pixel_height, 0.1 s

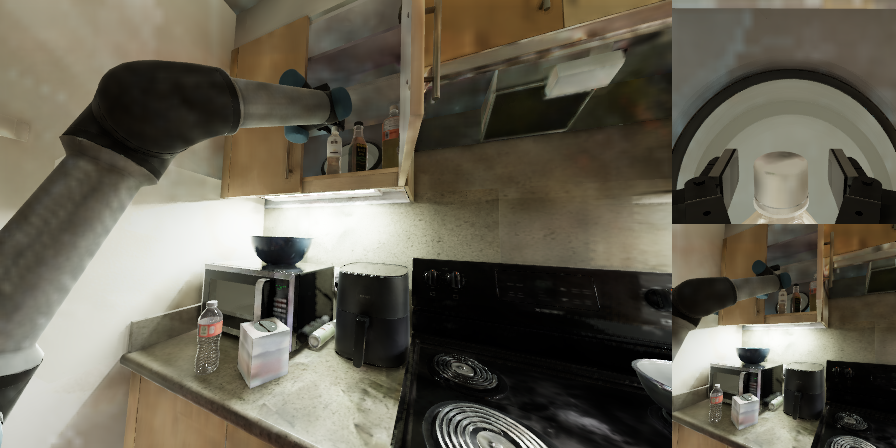R -20 -462 846, 46 0 89, 89 1 -46, 52. Camera 400, 0 -8 100, 100 -4 0

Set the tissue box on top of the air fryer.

R333124865500500500501
